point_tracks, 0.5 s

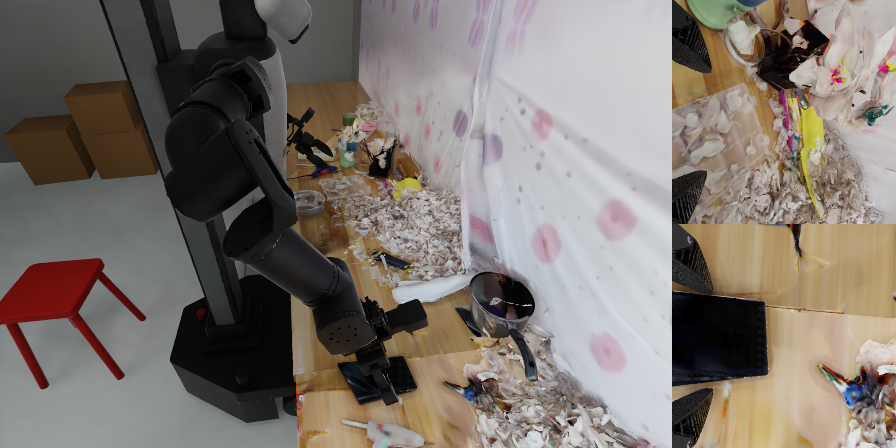R 116 348 760, 35 70 62, 19 60 -78, 92. L -15 -252 1390, 81 53 27, -15 62 -77, 92. Camera 742, 0 -79 -61
0: (372.3, 353.6, 0.685)
1: (379.9, 355.7, 0.804)
2: (395.4, 403.1, 0.717)
10: (308.4, 145.7, 1.358)
11: (330.2, 169.6, 1.347)
12: (334.5, 156.6, 1.434)

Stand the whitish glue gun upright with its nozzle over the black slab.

0: (371.6, 345.4, 0.664)
1: (379.3, 348.9, 0.782)
2: (395.2, 397.1, 0.695)
